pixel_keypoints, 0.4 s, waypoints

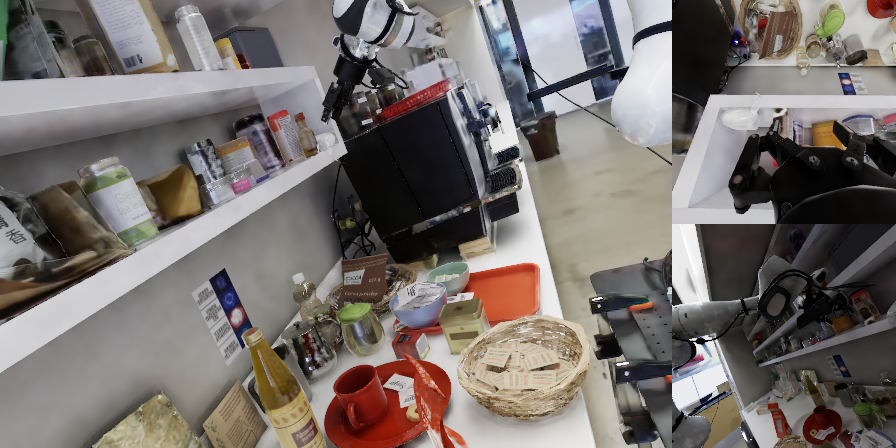R -20 -261 1166, -39 82 42, -30 31 -90, 88. Camera 551, -37 -91 -20

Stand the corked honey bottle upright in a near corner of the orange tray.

R518271534503331534489337537
